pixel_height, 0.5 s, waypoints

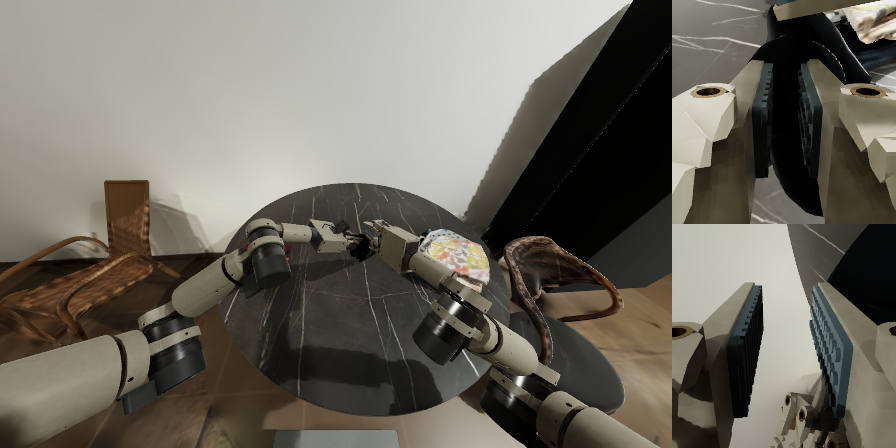R 95 361 438, -36 30 89, -6 94 -34, 19. L 71 402 437, 70 51 49, 51 12 -85, 9. Base. Camera 650, 0 62 79, 100 0 0

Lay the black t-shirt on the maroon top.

R370229296500500500503 L359238250500500500491
